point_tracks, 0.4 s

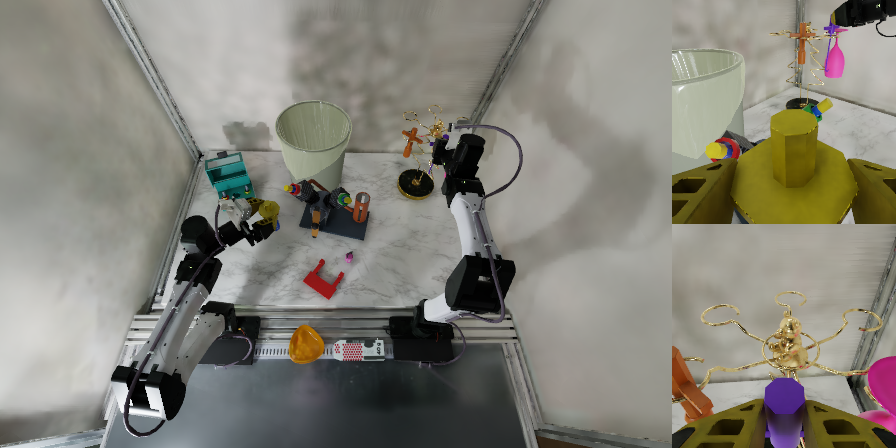R 333 -253 859, 7 -71 71, 100 7 -3, 18. L -181 -37 760, 77 -54 34, 63 67 -38, 53. Camera 952, 2 -51 -86
0: (453.7, 162.8, 0.774)
1: (438.7, 140.7, 0.859)
2: (451.1, 141.5, 0.858)
10: (229.0, 234.7, 0.719)
11: (276.5, 219.3, 0.746)
12: (261.8, 201.6, 0.774)

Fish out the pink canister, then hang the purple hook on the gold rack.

0: (450.5, 165.7, 0.784)
1: (439.1, 144.8, 0.872)
2: (445.6, 145.3, 0.871)
10: (228.9, 234.7, 0.719)
11: (272.4, 214.3, 0.754)
12: (265.8, 206.4, 0.766)
